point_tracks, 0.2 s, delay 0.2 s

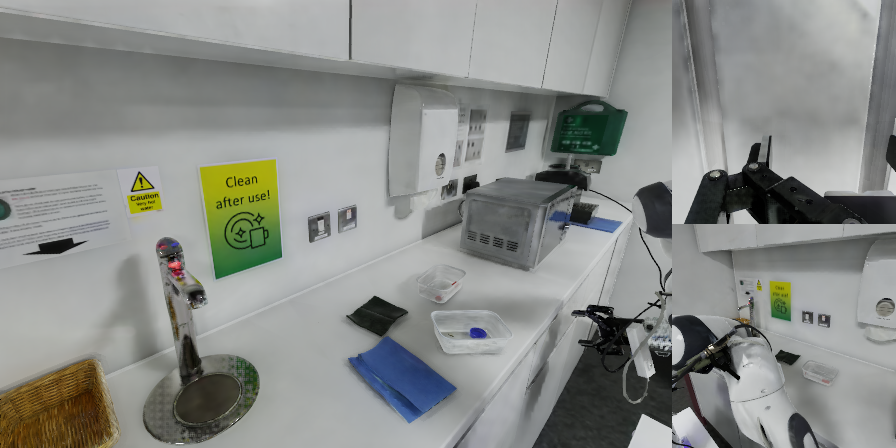R 739 321 1001, -62 16 77, -26 -96 -2, 87. Camera 539, 0 -95 -32
0: (625.3, 331.6, 0.908)
1: (578.9, 344.2, 1.002)
2: (570.3, 311.2, 1.000)

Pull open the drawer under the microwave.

0: (605.6, 329.0, 0.942)
1: (562.9, 341.9, 1.034)
2: (554.0, 309.9, 1.034)
